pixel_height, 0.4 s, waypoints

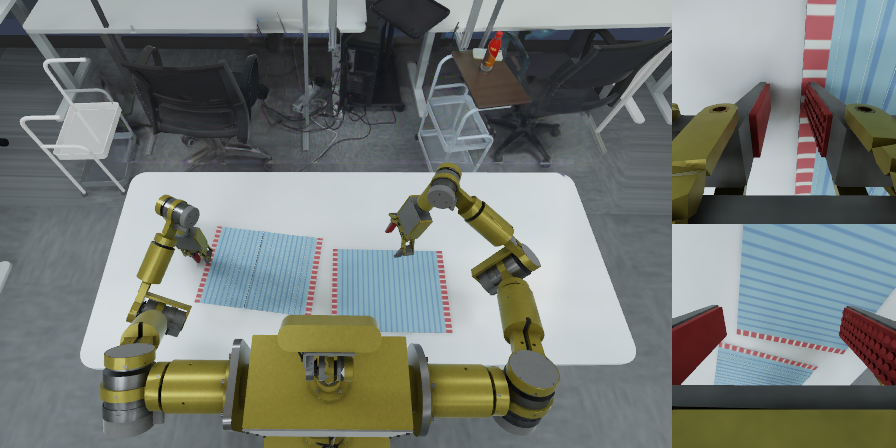R 200 1128 571, -27 96 -7, 24 -1 -97, 82. L -451 1304 592, 3 100 -2, 99 -3 -11, 26. Camera 1320, 2 87 49, 100 -2 0

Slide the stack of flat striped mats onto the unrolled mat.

R393244192500500500501 L199254063500500500501
